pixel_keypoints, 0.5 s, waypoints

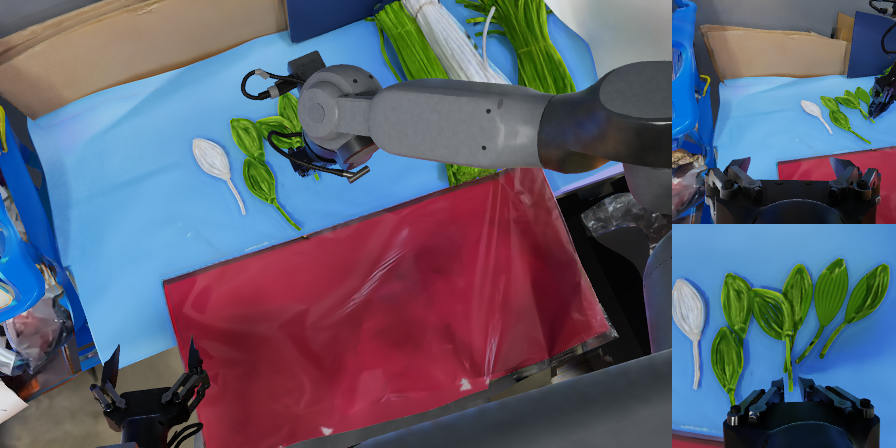R -31 -79 1222, -13 18 98, 89 -42 19, 16. L -219 146 1021, -8 -63 77, 99 -13 -1, 88. Camera 1188, 0 -24 -97

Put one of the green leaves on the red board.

R487390507469428507488415506
